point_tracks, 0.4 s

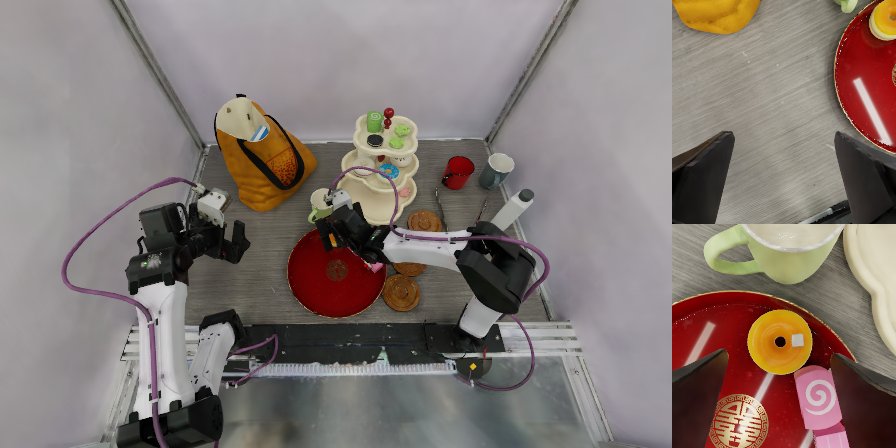R 7 20 870, -35 -31 88, 89 -41 21, 82. L -259 30 720, 34 -33 88, 91 35 -22, 82. Camera 854, -2 -50 -87
0: (354.4, 245.4, 0.764)
1: (323.0, 237.7, 0.859)
2: (353.0, 223.5, 0.881)
10: (195.2, 256.4, 0.614)
11: (249.6, 243.5, 0.709)
12: (215.5, 228.7, 0.731)

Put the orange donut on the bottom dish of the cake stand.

0: (352.0, 248.6, 0.798)
1: (321.8, 240.8, 0.893)
2: (351.0, 227.0, 0.915)
10: (195.2, 256.5, 0.614)
11: (249.6, 243.6, 0.709)
12: (215.1, 228.7, 0.731)
